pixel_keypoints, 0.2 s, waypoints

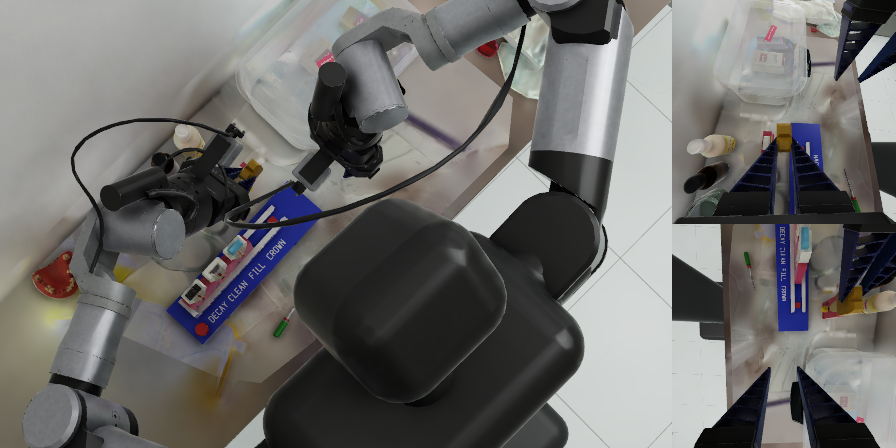R 0 -91 1313, -18 38 91, -74 -66 13, 39. L -142 -77 1331, 47 -34 82, 78 60 -20, 20. Camera 1439, 0 -19 -98

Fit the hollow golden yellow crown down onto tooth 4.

R515359500513430500487397500 L366463502414434505404423502
